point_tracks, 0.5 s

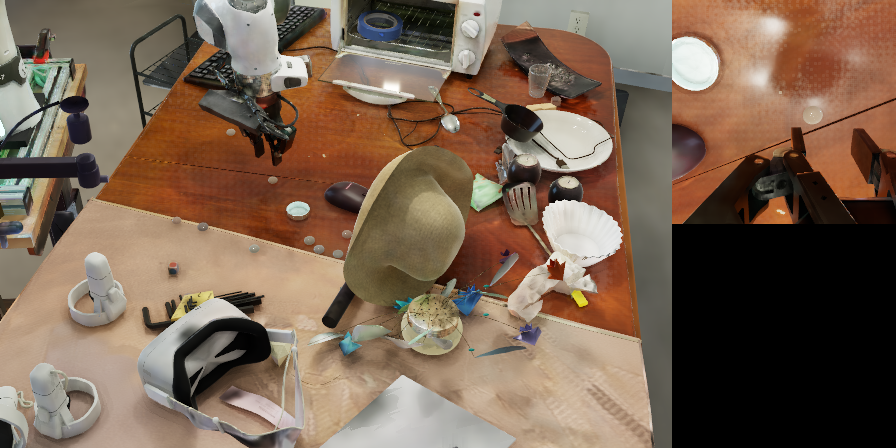R -132 -134 1613, 5 71 70, -81 -39 45, 41. Camera 1009, 0 -76 -65
0: (261.9, 105.4, 1.529)
1: (280.6, 160.8, 1.599)
2: (256.8, 149.8, 1.626)

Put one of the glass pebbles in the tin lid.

0: (265.8, 108.8, 1.546)
1: (282.3, 166.2, 1.609)
2: (258.2, 155.8, 1.637)
